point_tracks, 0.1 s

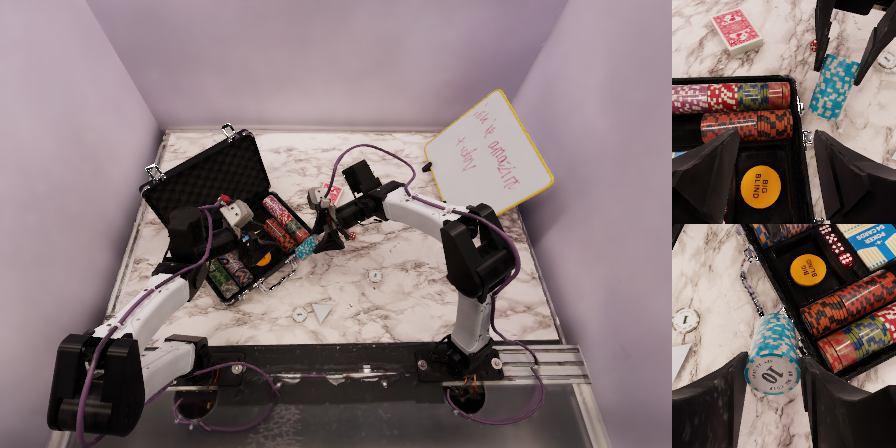R -51 44 884, -87 44 20, -28 -79 54, 40. L -171 27 856, 78 -34 52, 59 67 -46, 59. Camera 889, 2 -51 -86
0: (358.0, 220.2, 0.860)
1: (318.6, 251.5, 0.868)
2: (312.6, 231.9, 0.900)
10: (218.0, 253.8, 0.793)
11: (273.7, 246.2, 0.838)
12: (257.4, 224.1, 0.874)

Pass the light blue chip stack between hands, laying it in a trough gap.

0: (354.5, 215.2, 0.848)
1: (312.9, 244.2, 0.853)
2: (307.4, 227.4, 0.877)
10: (216.7, 255.9, 0.808)
11: (272.7, 258.7, 0.833)
12: (263.7, 231.3, 0.871)
